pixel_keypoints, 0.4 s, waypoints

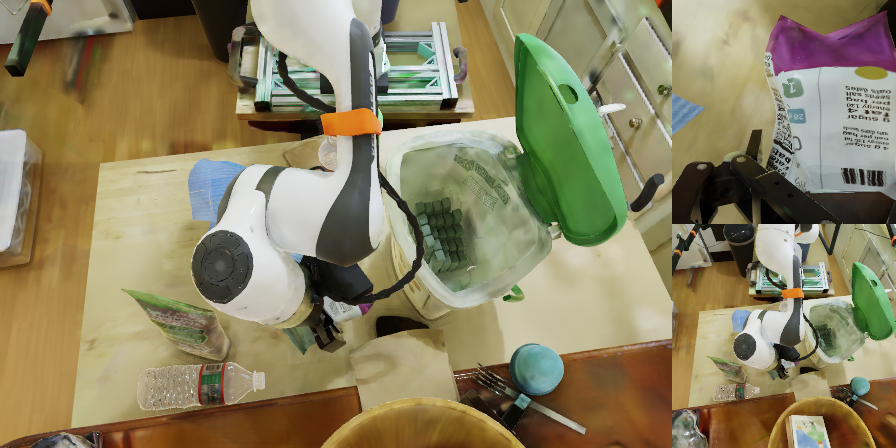R -20 144 775, 27 30 92, 52 76 -40, 79. Camera 822, -1 -45 -89

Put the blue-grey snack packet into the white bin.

R463545338465544367522600360
